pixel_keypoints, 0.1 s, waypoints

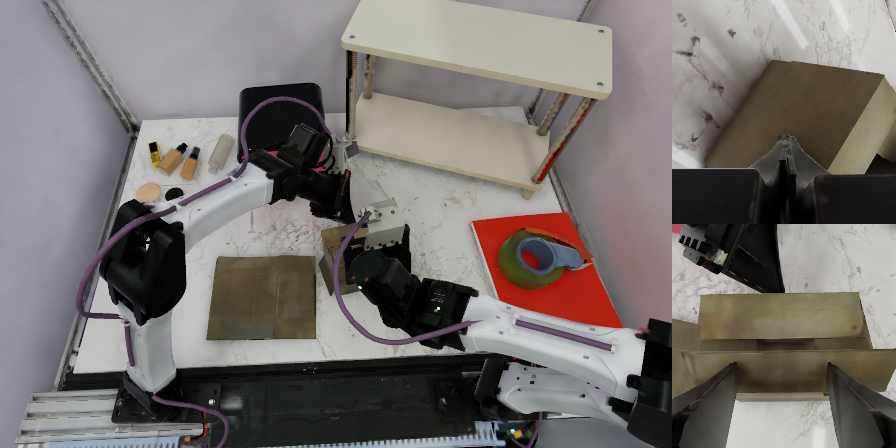R 59 45 753, -19 -58 79, 98 -20 9, 61. L 32 -8 851, 71 24 66, 66 11 -74, 0. Camera 858, -2 -51 -86

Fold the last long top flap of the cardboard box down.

R551598515510539515554524513 L473468482522494479516492480
